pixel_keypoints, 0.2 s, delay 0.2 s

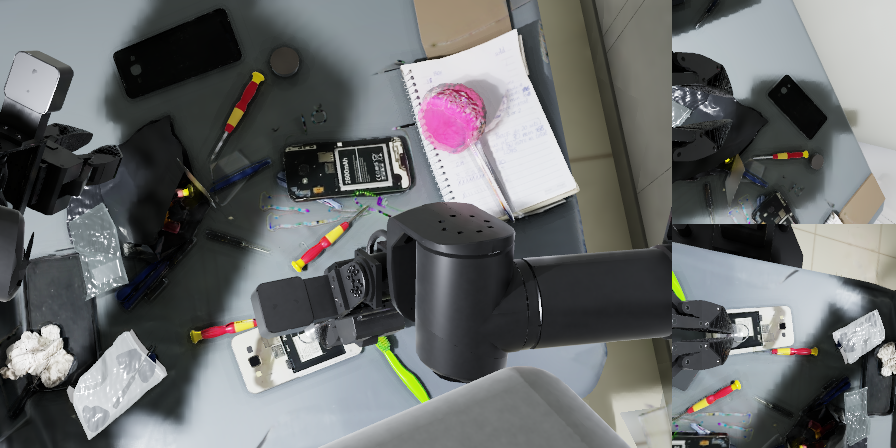R -17 113 1085, -32 28 90, -25 -95 20, 3. L -269 -89 1089, 23 -26 94, 89 45 -10, 27. Camera 1146, 0 -21 -98

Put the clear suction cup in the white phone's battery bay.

R512633534484683530477649531 L210415500280395500248370500
